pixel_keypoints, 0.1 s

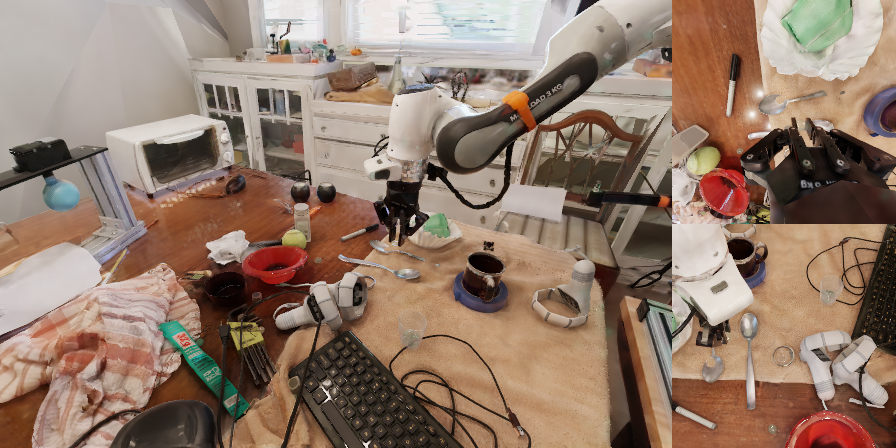R 148 36 790, 0 84 54, 78 34 -53, 18. Camera 512, -1 -86 -52

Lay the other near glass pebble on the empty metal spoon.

R556445540549508526556511540
